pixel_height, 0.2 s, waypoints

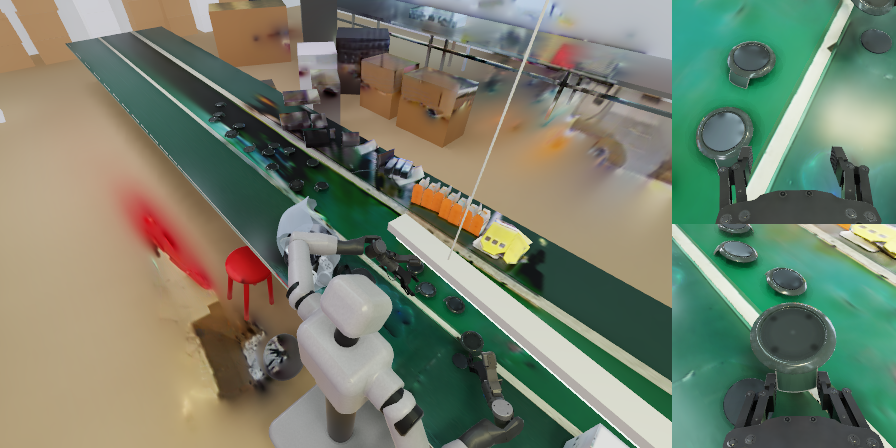R 553 1267 544, 8 38 92, 97 -24 1, 38. L 350 1218 830, 70 64 -30, -39 0 -92, 72. Camera 1348, 0 70 71, 100 0 0

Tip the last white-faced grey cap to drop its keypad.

R478354077499506507462 L415287130500500500501
